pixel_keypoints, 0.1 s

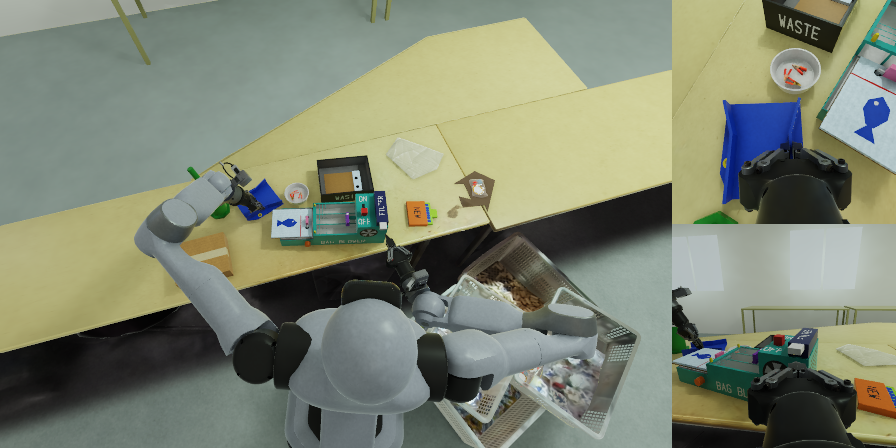R 172 41 1221, -33 -74 58, 94 -30 16, 0. L -288 -64 1402, 34 20 92, 59 71 -37, 5. Camera 1249, 0 -46 -89

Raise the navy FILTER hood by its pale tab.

R563547502545508503550505503 L407452460426467465424464462
